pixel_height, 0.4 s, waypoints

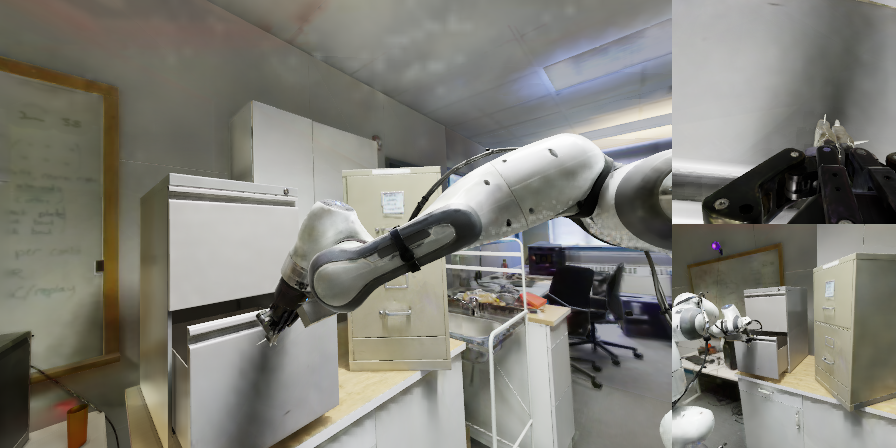R -155 220 619, -47 81 35, -60 0 -80, 0. Camera 682, 0 -5 100, 100 4 0

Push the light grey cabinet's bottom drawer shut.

R246324461499498500500
